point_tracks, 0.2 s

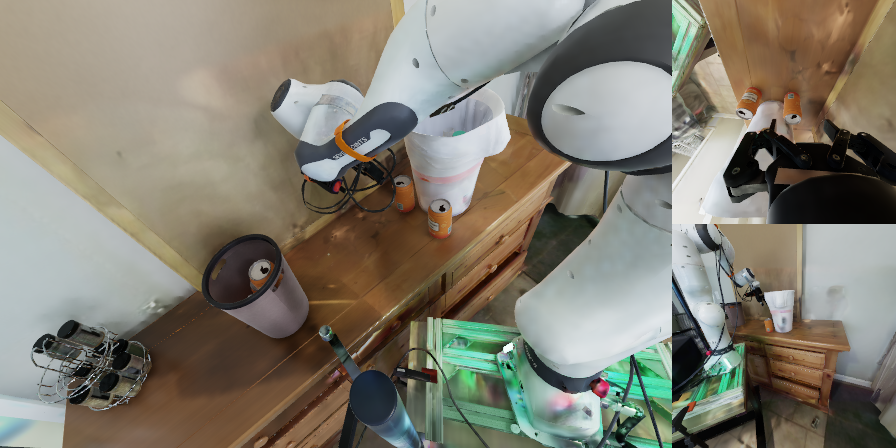R 98 -133 778, 59 31 75, -59 -46 66, 84. Camera 725, -27 -63 -73
0: (347.2, 154.8, 0.689)
1: (384.4, 183.0, 0.744)
2: (359.1, 170.1, 0.813)

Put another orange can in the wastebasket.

0: (361.1, 153.3, 0.751)
1: (394.1, 184.3, 0.791)
2: (379.7, 165.4, 0.863)
